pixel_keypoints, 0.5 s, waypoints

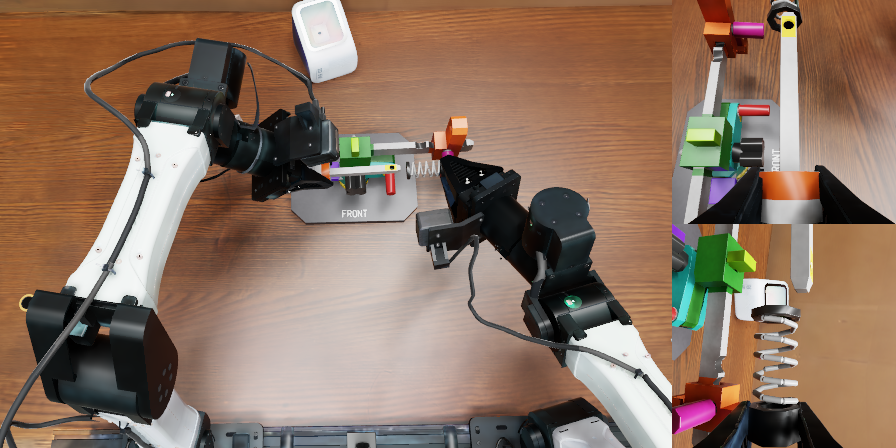R 149 -71 743, -50 -67 55, -12 -58 -81, 22. L -17 -66 744, 76 19 62, 3 95 -32, 25. Camera 896, 0 -31 -95

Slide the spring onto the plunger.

R667512489605424475605409499 L409388500487436506487414495
